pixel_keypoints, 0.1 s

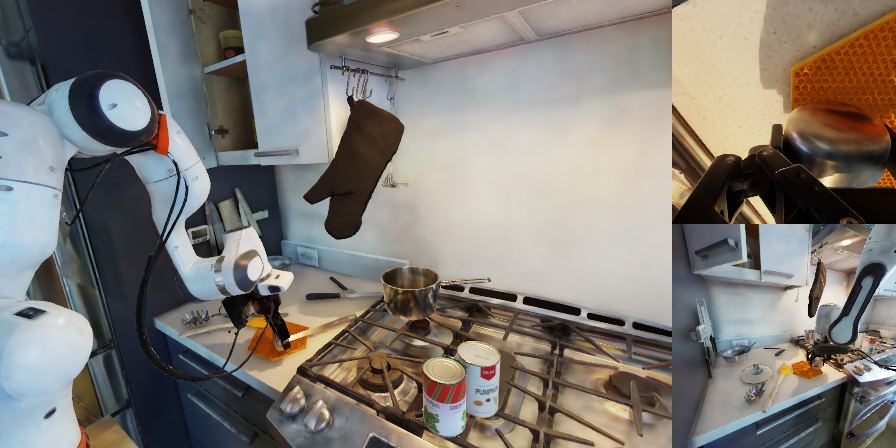R -149 324 913, 27 90 33, -48 -17 86, 68. Camera 562, -8 -96 -25

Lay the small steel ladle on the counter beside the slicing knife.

R430589482447650503442638465
